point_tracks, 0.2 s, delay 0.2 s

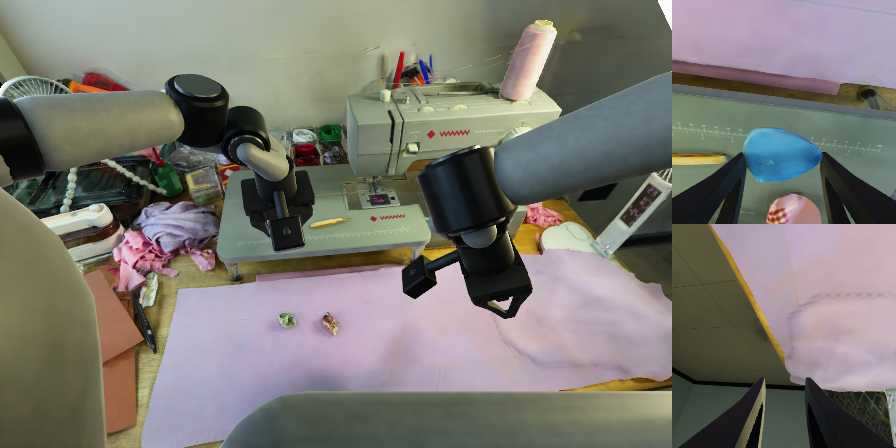R 226 107 446, 47 73 50, 11 -61 78, 25. L -89 6 560, -2 64 77, -97 18 -18, 47. Base. Camera 545, 0 -70 -72
0: (481.7, 241.0, 0.386)
1: (509.3, 317.5, 0.428)
2: (499.6, 290.5, 0.464)
10: (274.7, 173.8, 0.468)
11: (263.2, 231.3, 0.554)
12: (302.9, 223.9, 0.566)
base: (0.000, 0.000, 0.000)

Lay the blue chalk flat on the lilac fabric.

0: (481.6, 240.8, 0.386)
1: (509.2, 317.7, 0.428)
2: (499.3, 290.1, 0.464)
10: (277.5, 173.8, 0.463)
11: (268.1, 231.2, 0.550)
12: (304.0, 224.7, 0.560)
